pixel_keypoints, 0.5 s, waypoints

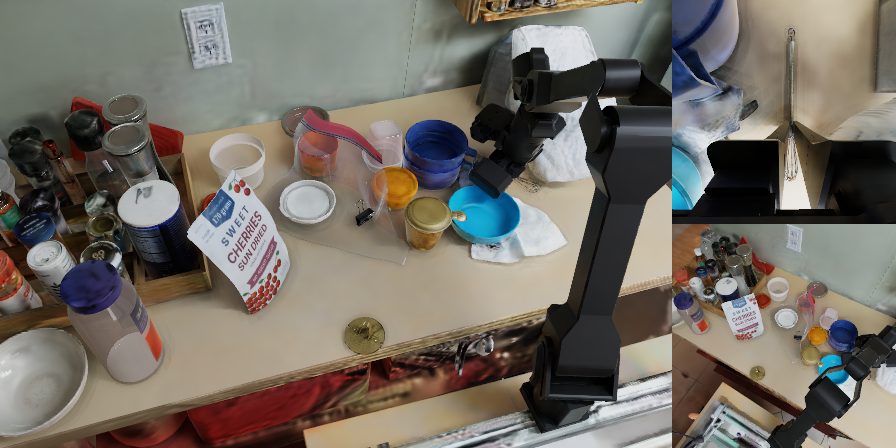R 310 -99 985, 5 35 94, 70 -68 22, 4. Camera 712, 0 -64 -77

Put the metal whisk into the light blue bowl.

R696345435669404444677395443
